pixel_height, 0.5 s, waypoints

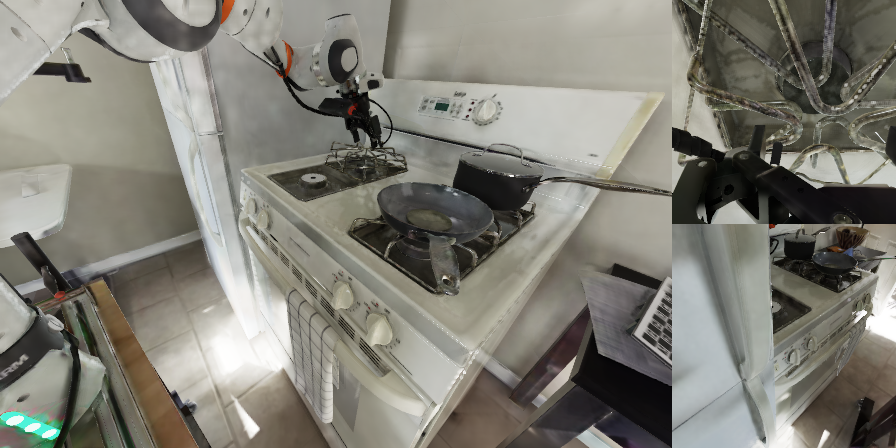R 109 205 848, 30 93 19, -57 2 82, 88. Camera 284, 2 53 85, 100 -4 0

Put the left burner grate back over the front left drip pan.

R367151056503499499500
